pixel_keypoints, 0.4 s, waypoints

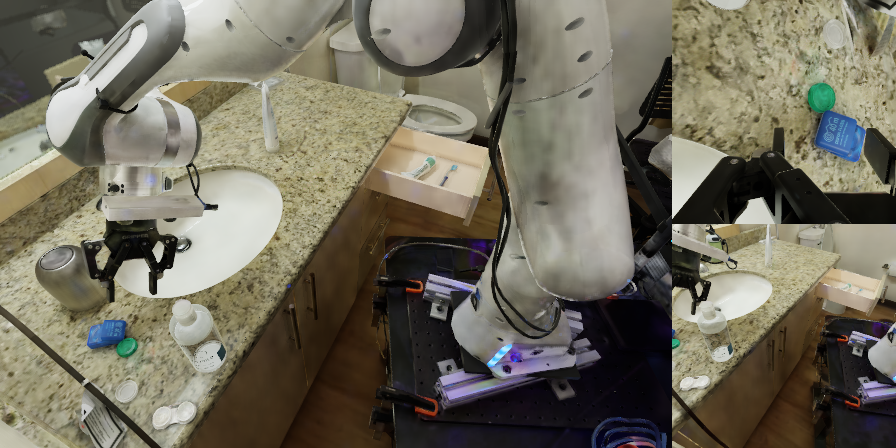R -346 118 627, -10 98 18, -71 5 -70, 61. Camera 608, 0 -68 -73

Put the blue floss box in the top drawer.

R261525392296585486266642458
